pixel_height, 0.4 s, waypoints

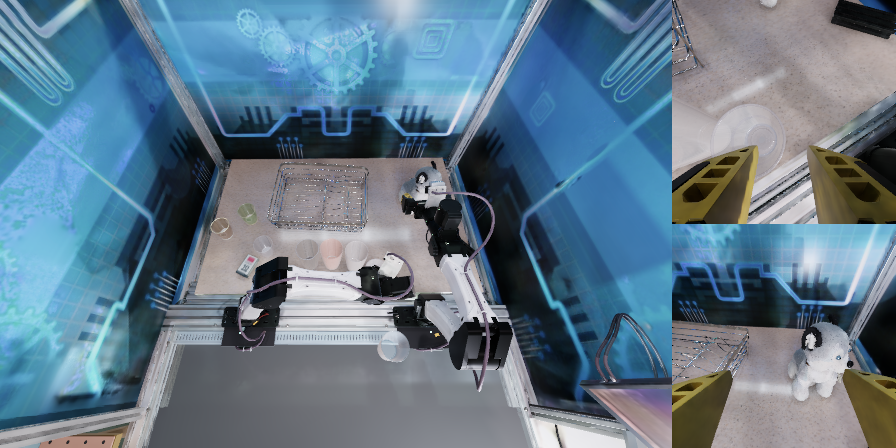R 291 687 520, -8 24 97, 100 -2 9, 93. L 168 828 283, 33 77 55, 86 -1 -50, 42. Camera 953, 0 86 51, 100 0 0

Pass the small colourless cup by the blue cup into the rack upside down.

R422195264499500500500 L386275076500500500499
